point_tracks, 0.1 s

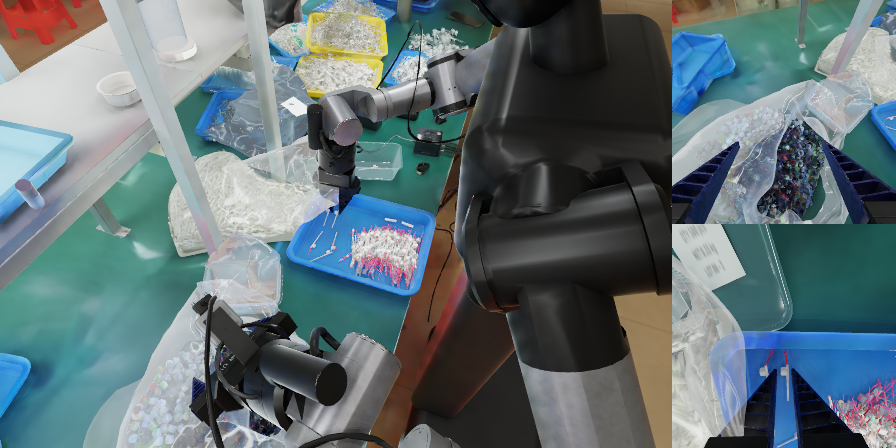R 1 -38 1070, 0 63 78, 96 22 -18, 19. L -168 192 597, -65 3 76, 60 -60 53, 103. Camera 819, 0 -63 -77
0: (336.8, 177.5, 0.976)
1: (329.5, 208.1, 1.073)
2: (343.6, 211.3, 1.066)
10: (265.0, 373.3, 0.506)
11: (253.4, 322.3, 0.630)
12: (191.6, 386.0, 0.565)

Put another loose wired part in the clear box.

0: (337.2, 177.9, 0.978)
1: (333.5, 209.6, 1.072)
2: (340.6, 211.2, 1.068)
